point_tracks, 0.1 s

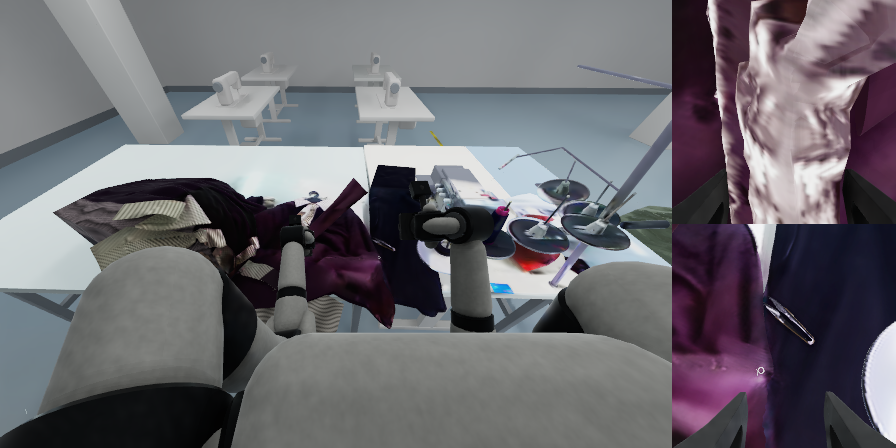R 201 6 605, -6 2 100, 100 -4 6, 37. L -143 97 799, -13 25 96, 99 -6 15, 54. Base. Camera 706, 0 -71 -70
0: (427.9, 225.9, 0.485)
1: (397.4, 226.7, 0.603)
2: (417.0, 225.9, 0.606)
10: (296.2, 244.9, 0.684)
11: (307.8, 249.1, 0.804)
12: (287.8, 250.7, 0.794)
base: (0.000, 0.000, 0.000)

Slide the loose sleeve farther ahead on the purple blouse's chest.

0: (427.9, 225.9, 0.485)
1: (397.5, 226.7, 0.603)
2: (416.9, 225.9, 0.606)
10: (295.7, 245.6, 0.688)
11: (301.8, 250.1, 0.805)
12: (292.8, 250.8, 0.800)
